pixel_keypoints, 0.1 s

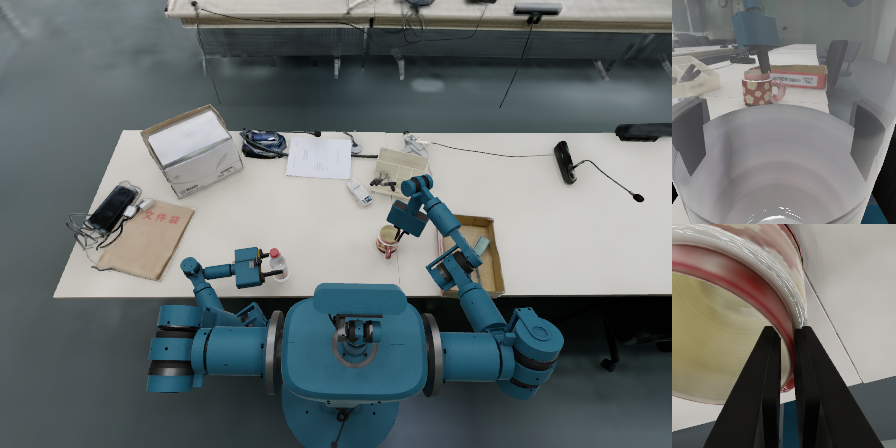R 249 54 1517, -20 66 72, 86 48 -20, 6. L -212 144 1400, 99 -14 8, 16 87 -46, 62. Camera 1469, 1 -47 -88

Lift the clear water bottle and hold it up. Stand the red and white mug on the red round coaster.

R572491503560520502564522504 L410564501443566508442550494
